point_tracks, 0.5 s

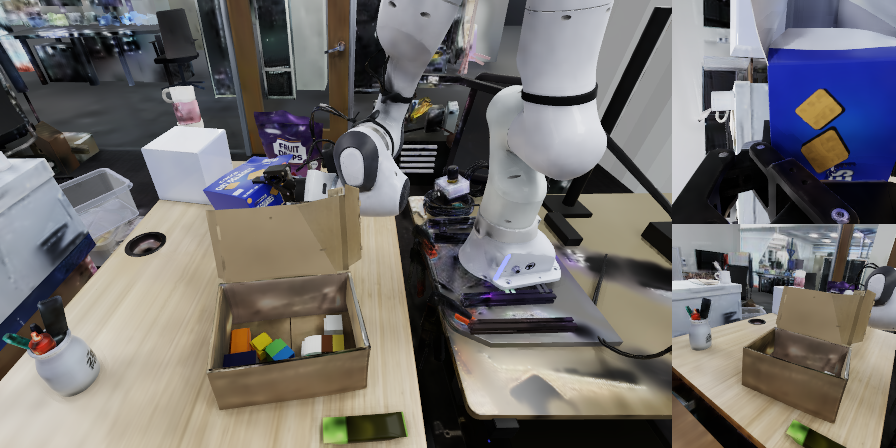R -174 -71 794, -89 -5 46, 25 78 57, 71. Camera 537, 0 -80 -60
0: (305.4, 194.4, 0.739)
1: (255.1, 177.5, 0.768)
2: (269.7, 209.7, 0.820)

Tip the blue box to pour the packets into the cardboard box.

0: (305.5, 189.4, 0.732)
1: (254.8, 172.7, 0.761)
2: (269.5, 205.2, 0.813)
